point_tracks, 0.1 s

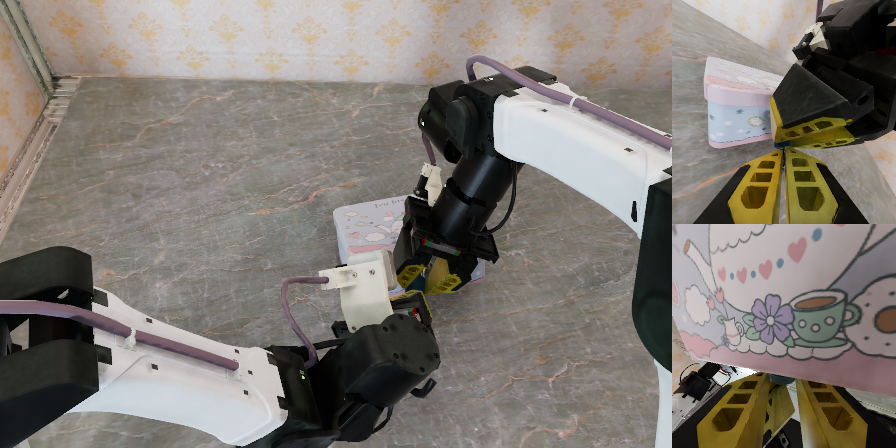R 96 67 700, -35 75 57, 94 29 19, 23. L 83 88 686, 40 -44 80, 83 -19 -52, 1. Camera 697, -2 -62 -78
0: (467.0, 202.3, 0.632)
1: (401.5, 276.8, 0.696)
2: (435.2, 286.8, 0.704)
10: (371.6, 367.6, 0.590)
11: (417.4, 299.9, 0.681)
12: (401.1, 302.2, 0.692)

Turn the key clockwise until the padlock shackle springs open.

0: (464.0, 205.2, 0.628)
1: (404.9, 284.0, 0.690)
2: (420.6, 289.0, 0.694)
10: (380.4, 369.3, 0.580)
11: (413.4, 300.6, 0.678)
12: (396.2, 301.2, 0.685)
